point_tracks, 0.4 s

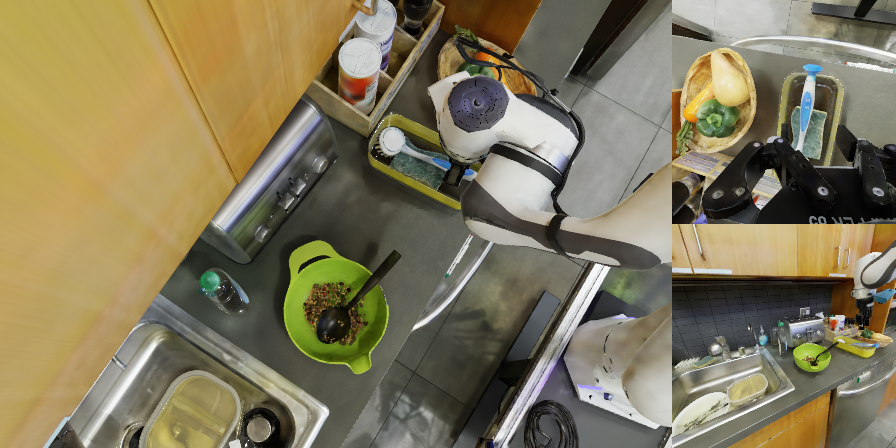R 222 -120 1075, 16 7 99, -39 92 0, 56. Camera 1194, 0 -24 -97
0: (467.8, 141.3, 0.957)
1: (472.6, 134.9, 1.075)
2: (455.7, 175.1, 1.075)

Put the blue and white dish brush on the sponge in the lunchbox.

0: (479.2, 145.3, 0.937)
1: (480.9, 139.9, 1.057)
2: (464.5, 180.6, 1.055)
